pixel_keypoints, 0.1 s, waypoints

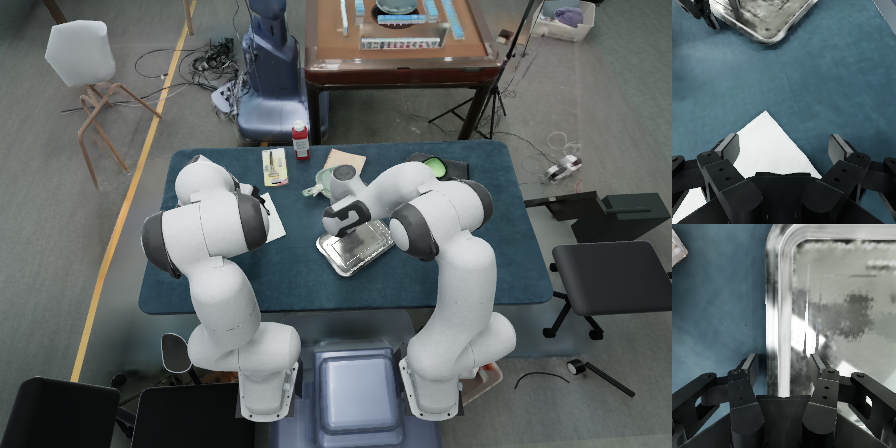R 26 6 1361, 0 48 88, 62 69 -38, 50. L -254 3 1269, 48 54 69, -28 84 -46, 85. Camera 1217, 0 -48 -88

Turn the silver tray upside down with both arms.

R507477497505499490509504504 L404472500422521500433483500
